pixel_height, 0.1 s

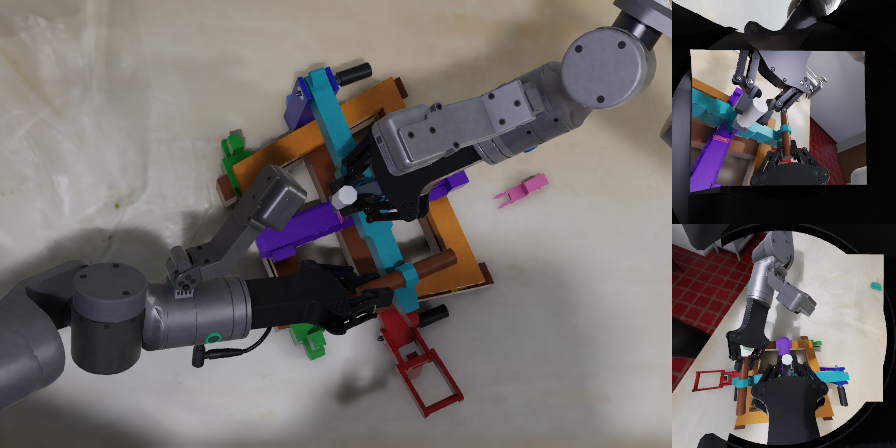R 138 685 194, -67 71 -23, -41 -9 91, 18. L 177 731 116, 96 24 16, 29 -68 -67, 17. Camera 848, 18 96 23, 98 -18 0

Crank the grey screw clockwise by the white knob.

R345190165501500500493 L377289117500500500487
